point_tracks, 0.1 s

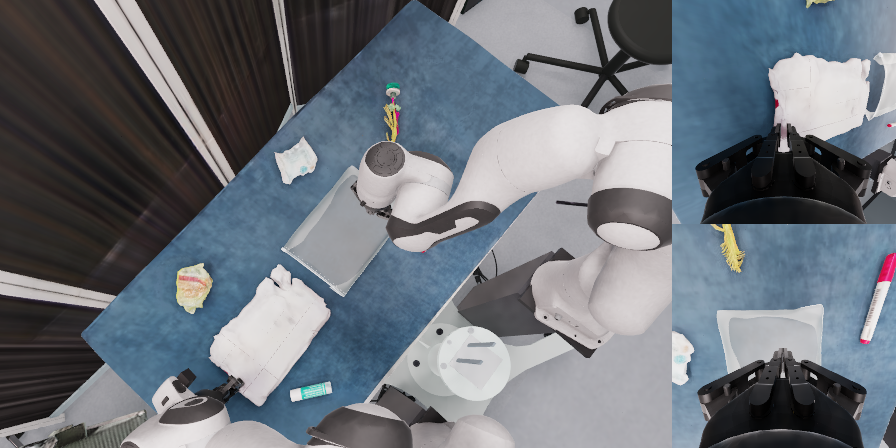R 87 -37 1200, -1 24 97, 76 63 -15, 1. L -227 366 1110, 31 -6 95, 62 -74 -25, 10. Camera 1210, 0 -25 -97
0: (375.8, 193.8, 1.084)
1: (368.2, 206.0, 1.202)
2: (375.0, 211.5, 1.199)
10: (205.0, 408.9, 0.997)
11: (238.8, 382.4, 1.107)
12: (231.4, 391.1, 1.114)

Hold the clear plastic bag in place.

0: (374.8, 193.1, 1.095)
1: (368.1, 205.7, 1.213)
2: (374.4, 210.9, 1.209)
10: (178.7, 427.0, 0.999)
11: (213.1, 399.6, 1.111)
12: (208.1, 405.4, 1.115)
